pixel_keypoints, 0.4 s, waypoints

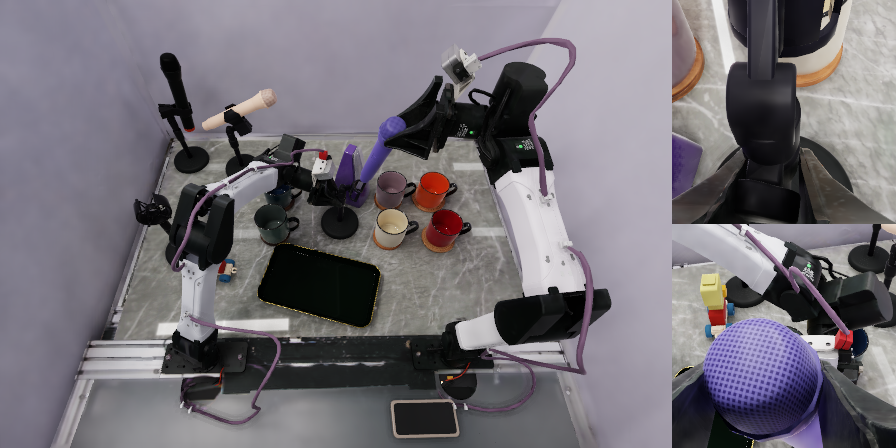R 107 -171 577, -99 -12 8, 15 -83 54, 49. L 11 -70 885, 94 32 14, -22 85 -48, 23. Camera 858, 2 -51 -86

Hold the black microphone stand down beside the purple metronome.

R628375482560373504561357466 L464441497501478489507447505
